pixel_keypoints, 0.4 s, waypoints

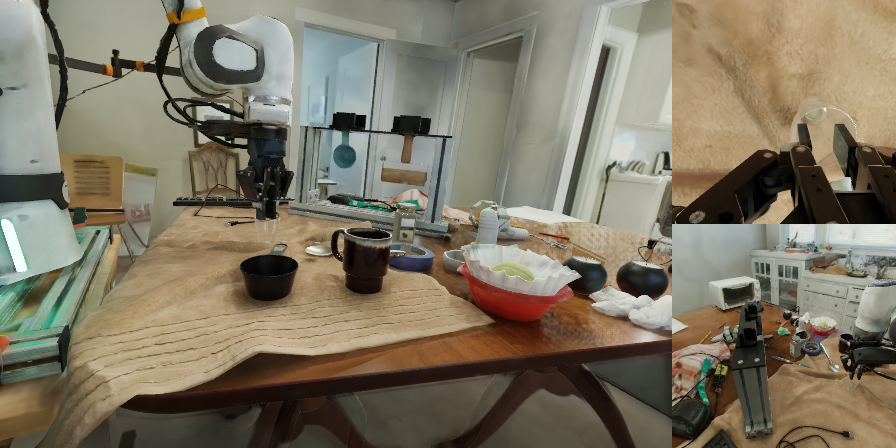R -141 -21 664, -8 97 21, 55 -14 82, 20. Camera 210, 8 -97 -22

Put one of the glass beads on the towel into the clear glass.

R440383501431474506443472498
